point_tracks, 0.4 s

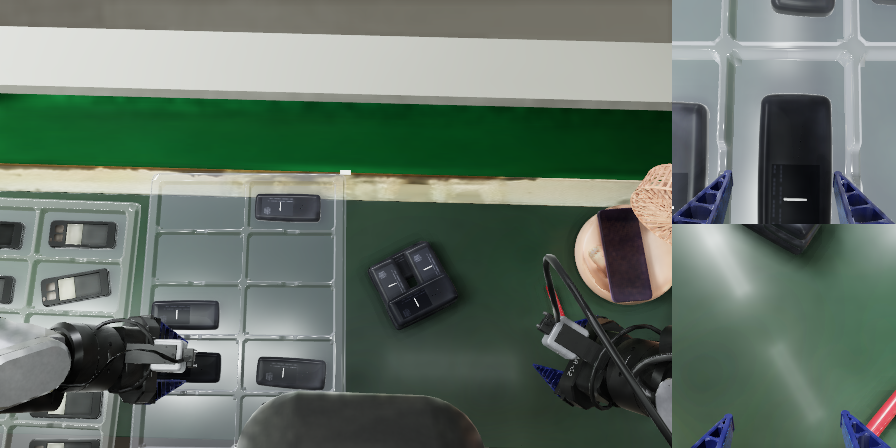R 306 180 995, -43 -4 90, 50 -84 20, 57. L -237 212 1058, 54 19 82, -1 97 -22, 57. Camera 1125, 0 -23 -97
0: (613.7, 367.9, 0.887)
1: (535.8, 372.4, 0.987)
2: (559.1, 325.5, 1.003)
10: (119.4, 359.3, 0.960)
11: (180.2, 387.6, 1.050)
12: (183.2, 336.5, 1.067)

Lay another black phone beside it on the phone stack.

0: (613.9, 367.9, 0.887)
1: (535.8, 372.5, 0.987)
2: (559.1, 325.4, 1.003)
10: (108.9, 360.6, 0.962)
11: (169.6, 389.5, 1.052)
12: (173.2, 338.6, 1.070)
